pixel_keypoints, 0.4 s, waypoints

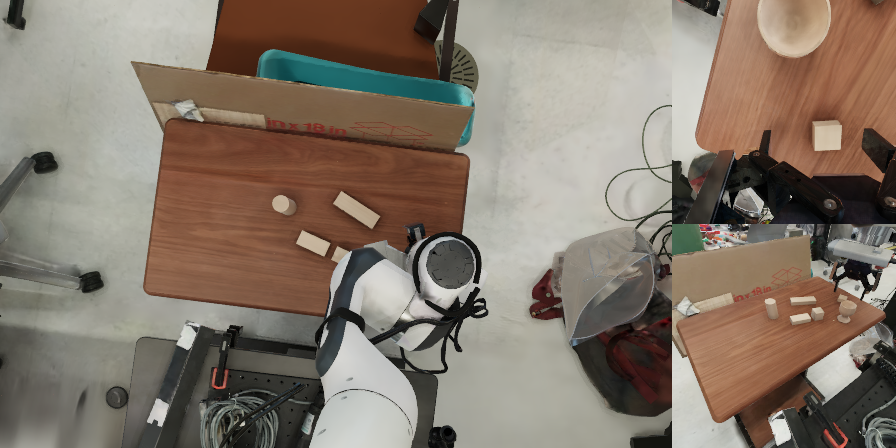R 156 76 1298, -1 6 100, -26 -96 5, 88. Camera 1333, 0 -5 -100

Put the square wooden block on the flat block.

R592547513592587512576507512
